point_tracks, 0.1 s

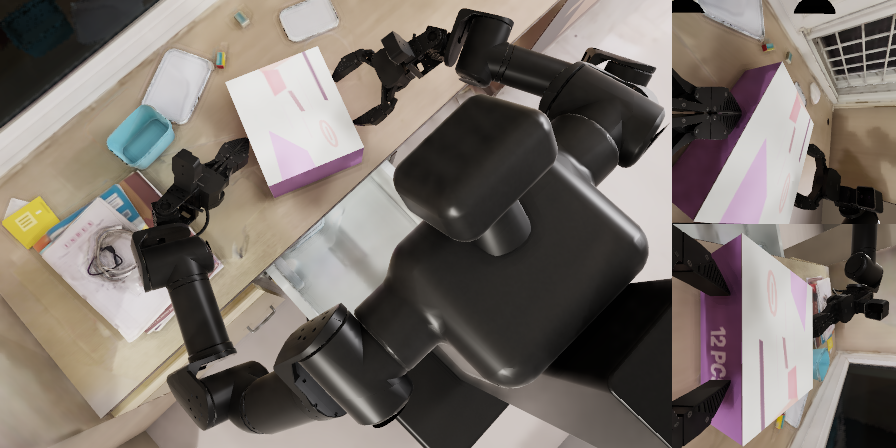R 4 -267 1107, -79 43 44, -39 -90 18, 108. L -203 -172 1072, 43 -66 61, 87 49 -8, 0. Camera 1296, 0 -19 -98
0: (382.0, 76.1, 1.054)
1: (349.1, 130.5, 1.096)
2: (326.9, 81.8, 1.118)
10: (211.1, 178.9, 0.998)
11: (247.1, 147.8, 1.071)
12: (239.3, 143.5, 1.073)

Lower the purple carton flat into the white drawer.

0: (379.8, 75.1, 1.039)
1: (346.3, 130.2, 1.079)
2: (323.6, 80.9, 1.101)
10: (215.5, 175.8, 0.985)
11: (252.9, 145.2, 1.057)
12: (245.1, 140.6, 1.059)
